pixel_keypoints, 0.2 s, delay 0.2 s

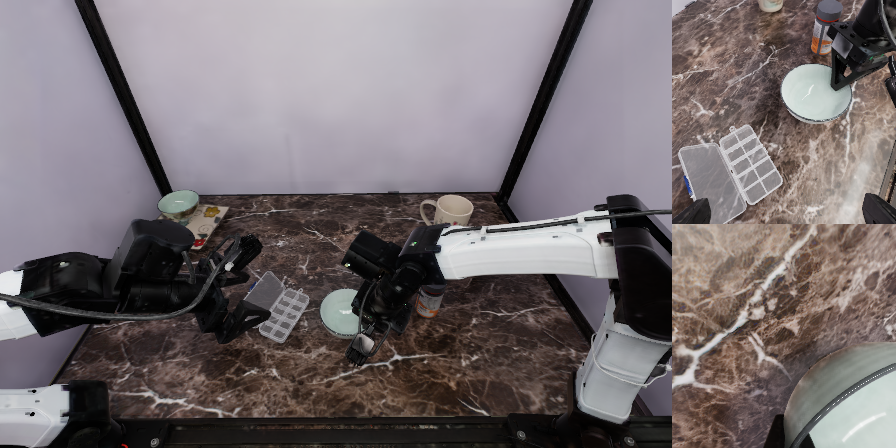R 66 203 648, -24 65 73, -85 -50 17, 6. L -144 123 551, 66 20 72, 54 54 -64, 92. Camera 655, -1 -76 -65

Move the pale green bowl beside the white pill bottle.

R553618518536663516528655515 L346603500429641504406577498
